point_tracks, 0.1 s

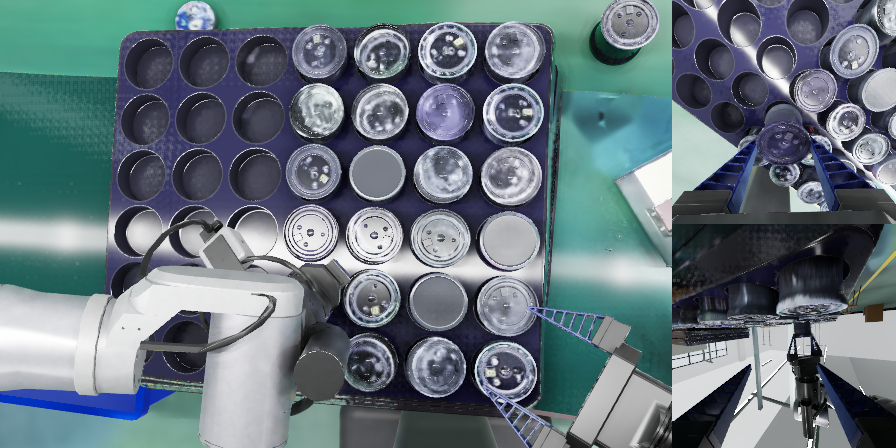R 192 137 659, -77 -43 47, -49 87 -1, 96. L -39 90 724, 5 -6 100, 74 -67 -8, 72. Camera 901, -16 -7 -98
0: (624.2, 415.9, 0.602)
1: (540.1, 304.6, 0.659)
2: (487.4, 398.2, 0.658)
10: (290.3, 321.9, 0.605)
11: (331.6, 274.2, 0.721)
12: (274.5, 325.0, 0.728)

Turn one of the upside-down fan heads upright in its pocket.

0: (624.3, 415.7, 0.602)
1: (540.3, 304.5, 0.660)
2: (487.7, 397.9, 0.659)
10: (295.1, 321.3, 0.620)
11: (333.8, 276.2, 0.736)
12: (280.3, 324.0, 0.743)
